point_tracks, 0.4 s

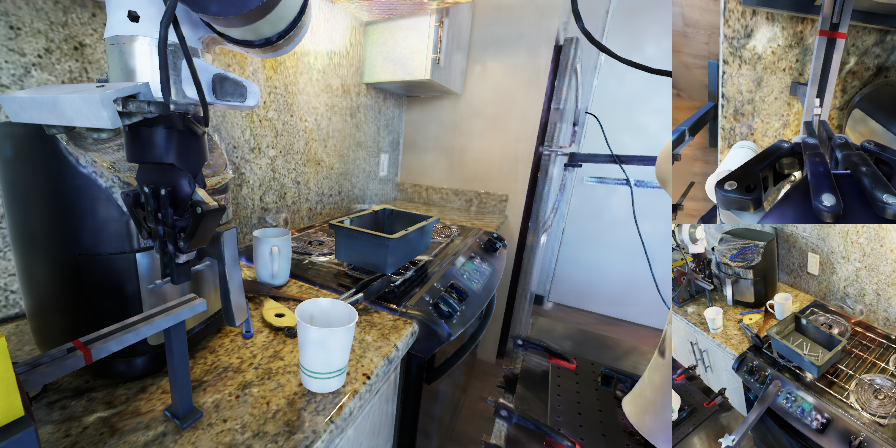R -175 51 356, -6 97 25, -89 -16 43, 6. Camera 319, 3 -97 -25
0: (168.2, 158.7, 0.326)
1: (183.8, 273.1, 0.350)
2: (168.0, 267.7, 0.361)

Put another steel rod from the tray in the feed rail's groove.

0: (115.7, 181.7, 0.302)
1: (137.2, 302.2, 0.327)
2: (127.5, 296.5, 0.337)
